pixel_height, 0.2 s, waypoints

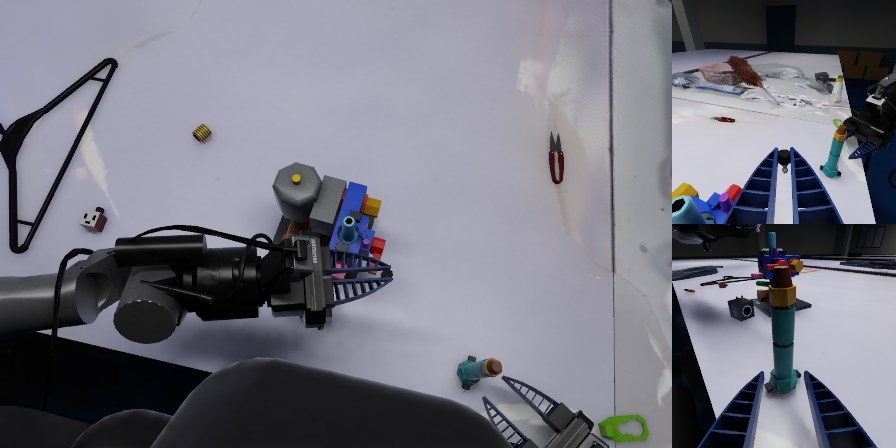R 242 723 16, -66 17 74, 75 0 67, 39. L 57 570 156, 99 10 8, 8 -5 -100, 12. Camera 776, 0 93 37, 100 0 0

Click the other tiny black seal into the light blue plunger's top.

R500394053500500500501 L371254220503486490488
